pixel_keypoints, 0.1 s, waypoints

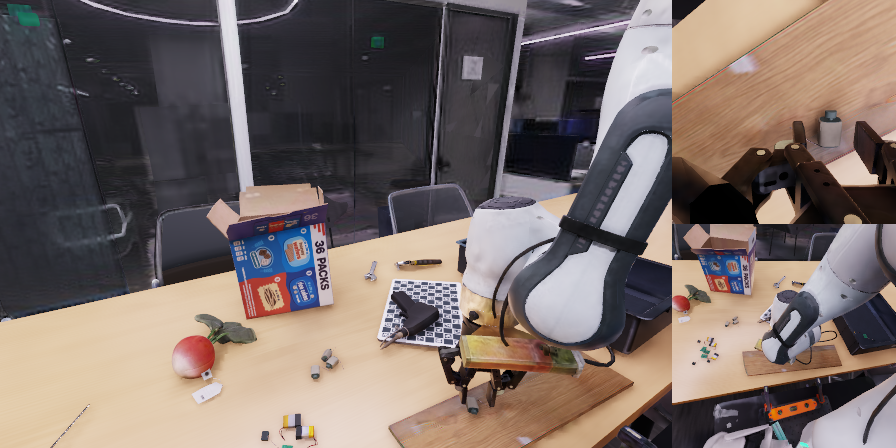R 240 295 557, 3 95 32, -99 -2 14, 42. Camera 506, -2 -95 -32

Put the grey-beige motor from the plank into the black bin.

R643678520656767517615761518
